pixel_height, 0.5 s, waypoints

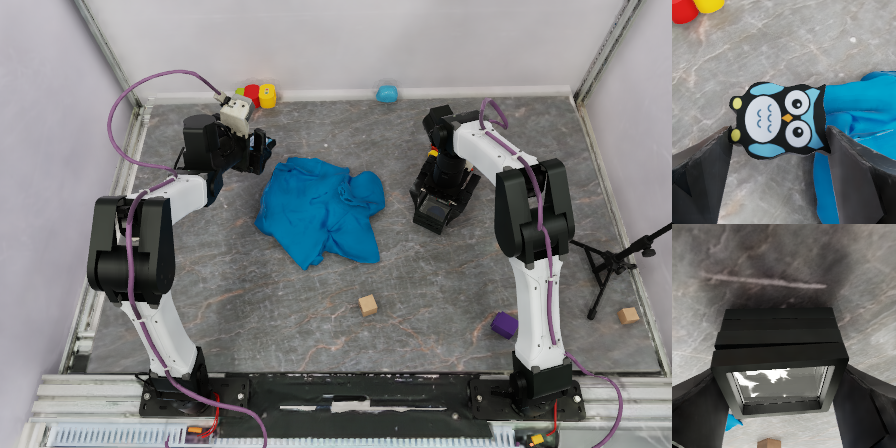R 187 931 558, 3 100 3, 86 -1 -51, 69. L -208 841 678, 39 41 82, 90 0 -43, 66. Camera 953, -3 87 49, 100 3 0

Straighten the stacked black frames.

R438209021501500498517 L321162155502515498487
